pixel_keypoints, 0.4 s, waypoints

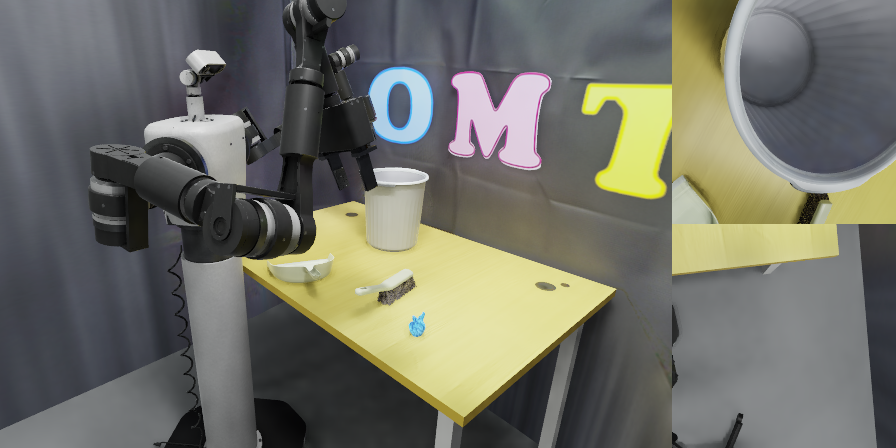R 35 -76 769, 33 90 29, 52 8 -85, 80. L 100 -302 1530, 38 86 34, 89 -24 -40, 80. Camera 627, 0 -94 -34

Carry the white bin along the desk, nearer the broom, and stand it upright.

R498340502505436502536437502 L515336512536379527510390497
